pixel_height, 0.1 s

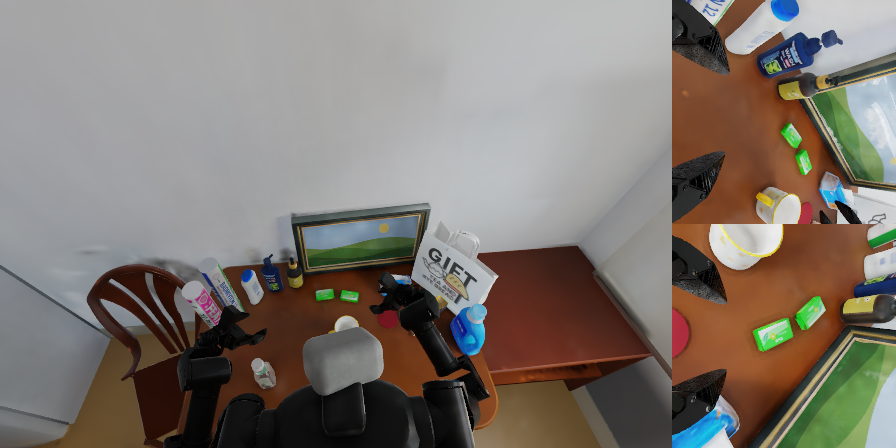R 131 1190 621, -51 77 38, 55 -6 84, 77. L -330 1078 478, 42 66 63, 80 7 -60, 87. Camera 1296, -2 74 67, 100 3 0

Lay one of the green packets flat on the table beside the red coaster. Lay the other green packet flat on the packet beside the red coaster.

R364295086496481492496 L273315186498512503495
